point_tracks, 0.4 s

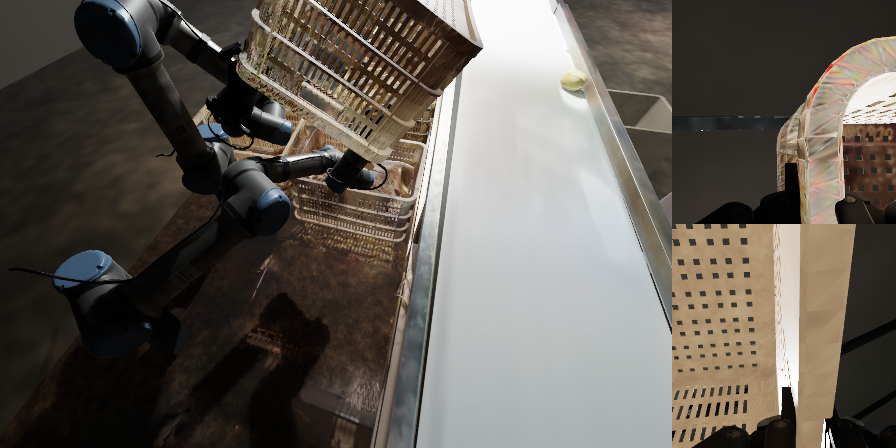R 182 -342 861, 60 -69 -40, 80 55 24, 14. L -167 -357 609, 41 -22 -88, 80 55 24, 13. Camera 1122, 0 -61 -79
0: (372.8, 137.2, 0.909)
1: (395.7, 99.1, 0.857)
2: (404.7, 106.8, 0.865)
10: (243.8, 83.5, 0.715)
11: (259.9, 51.4, 0.613)
12: (245.4, 39.8, 0.605)

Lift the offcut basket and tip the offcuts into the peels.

0: (373.4, 137.7, 0.910)
1: (398.5, 101.3, 0.860)
2: (403.7, 105.9, 0.865)
10: (243.9, 83.6, 0.715)
11: (257.2, 49.3, 0.612)
12: (248.4, 42.3, 0.607)
